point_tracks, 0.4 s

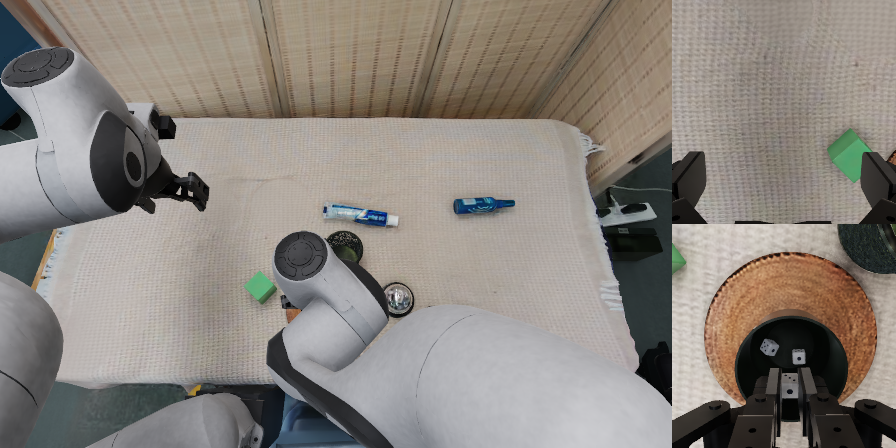R -43 164 758, 1 38 92, 97 -22 8, 10. L -292 -32 661, 1 39 92, 100 -5 0, 85. Camera 876, -1 -37 -93
0: (311.8, 289.6, 0.647)
1: (308.9, 303.3, 0.757)
2: (322.6, 300.0, 0.760)
10: (143.7, 173.0, 0.550)
11: (205.4, 205.4, 0.661)
12: (148.2, 208.1, 0.661)

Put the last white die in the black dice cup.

0: (314.2, 289.6, 0.670)
1: (313.1, 302.4, 0.780)
2: (322.2, 300.2, 0.782)
10: (143.6, 173.0, 0.550)
11: (205.4, 205.4, 0.661)
12: (148.1, 208.1, 0.661)
